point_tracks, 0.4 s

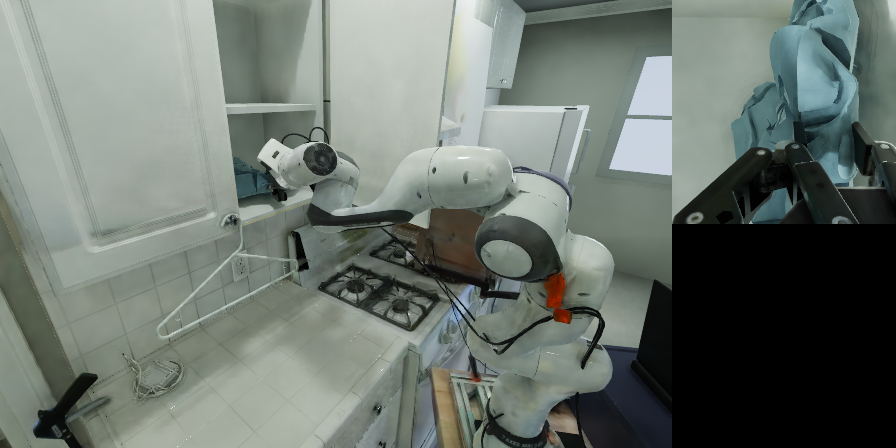R -200 -129 929, -51 1 86, 17 98 9, 36. Camera 777, 0 -92 -38
0: (283.3, 175.1, 0.826)
1: (267.1, 171.6, 0.927)
2: (270.7, 190.1, 0.932)

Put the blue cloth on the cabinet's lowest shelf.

0: (281.8, 176.8, 0.825)
1: (266.8, 180.5, 0.928)
2: (268.4, 187.7, 0.929)
